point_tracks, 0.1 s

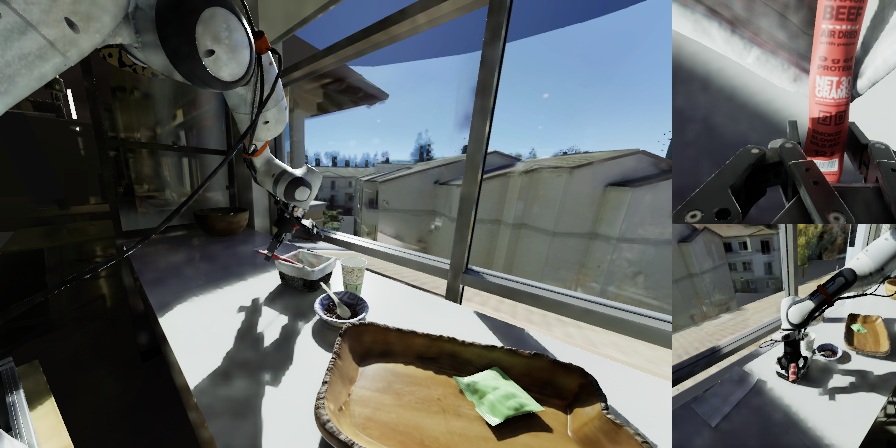R -240 115 775, -49 86 18, 3 22 -97, 39. Camera 388, 2 -97 -22
0: (284.3, 227.5, 0.753)
1: (271.7, 252.9, 0.803)
2: (267.4, 258.9, 0.746)

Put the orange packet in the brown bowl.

0: (284.3, 227.5, 0.753)
1: (270.4, 254.7, 0.784)
2: (268.9, 256.8, 0.765)
